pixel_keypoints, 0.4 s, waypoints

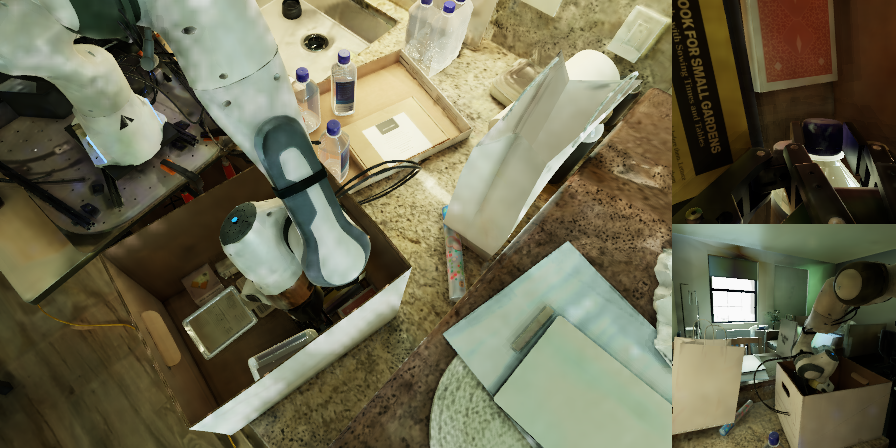R -6 214 840, 40 63 66, 44 50 -74, 34. Camera 883, -1 -46 -89

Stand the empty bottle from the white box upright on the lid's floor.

R473622508493652510506684505
